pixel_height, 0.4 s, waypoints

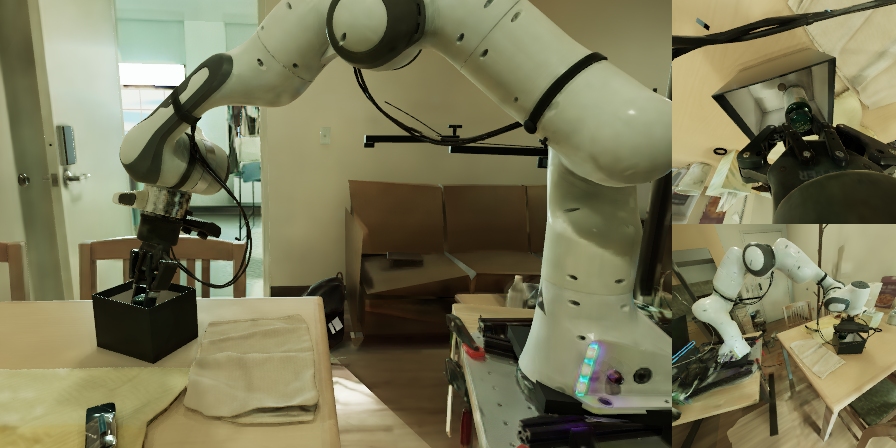R -361 332 785, -19 95 -24, 75 -1 -66, 40. Camera 434, 0 22 98, 100 -2 0

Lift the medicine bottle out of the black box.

R143294114500500501460
